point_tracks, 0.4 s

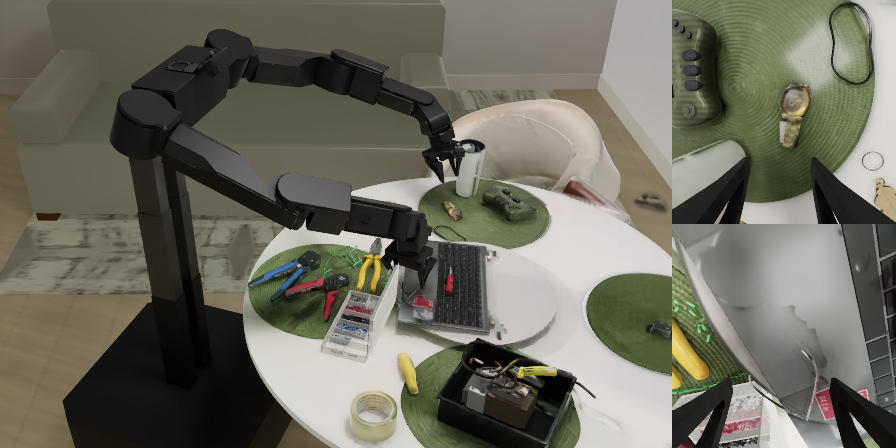R 179 135 1881, 4 83 56, 85 26 -46, 74. L 326 -139 2198, 29 88 37, -87 41 -28, 46. Camera 1244, 0 -83 -56
0: (409.0, 239.1, 1.813)
1: (391.8, 273.2, 1.902)
2: (425.8, 284.5, 1.859)
10: (438.9, 137.4, 2.153)
11: (439.4, 180.3, 2.189)
12: (458.4, 171.4, 2.207)

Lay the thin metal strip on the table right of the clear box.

0: (408.5, 242.8, 1.818)
1: (391.5, 276.7, 1.907)
2: (425.9, 287.9, 1.863)
10: (438.9, 137.5, 2.153)
11: (439.1, 180.5, 2.189)
12: (458.6, 171.3, 2.208)
